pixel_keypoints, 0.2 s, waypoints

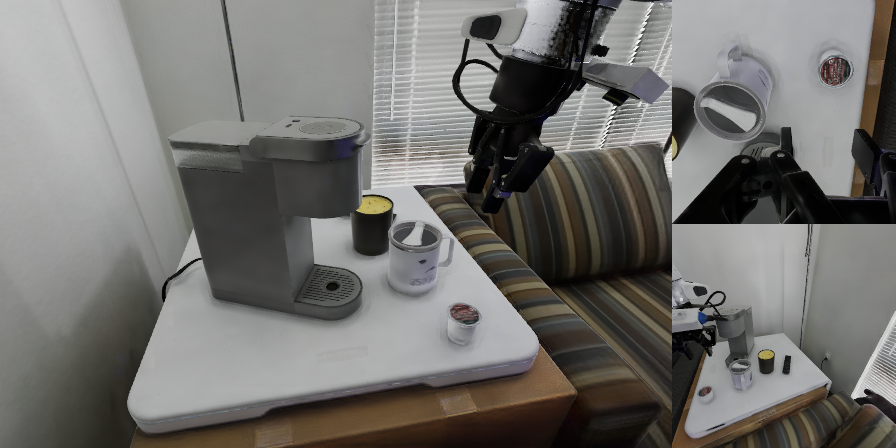R 193 -38 462, -14 82 55, 7 56 -83, 49. Camera 434, -4 -86 -51

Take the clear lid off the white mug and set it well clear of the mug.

R661344608615455570643487590
